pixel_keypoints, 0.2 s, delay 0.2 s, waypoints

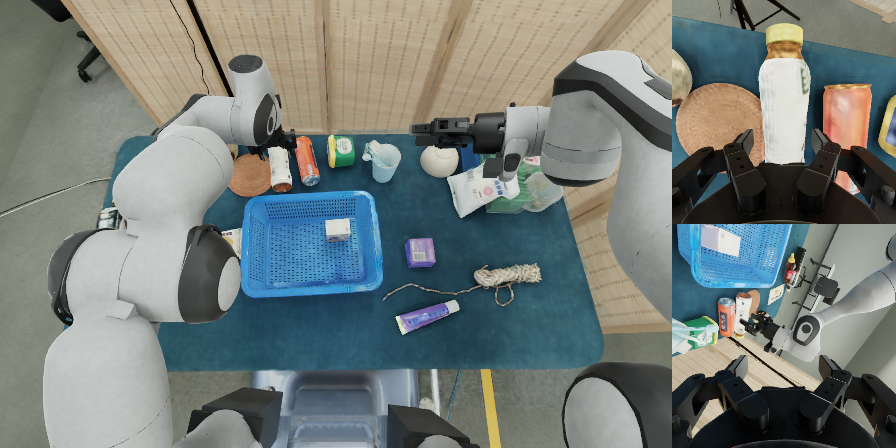R 161 -178 628, -93 -7 37, -37 2 -93, 85. L -179 -207 933, 1 36 93, 99 -16 5, 68. Camera 858, -1 -36 -93

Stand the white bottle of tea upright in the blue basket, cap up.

R644366499582378503575358494 L433364515457398513426405513
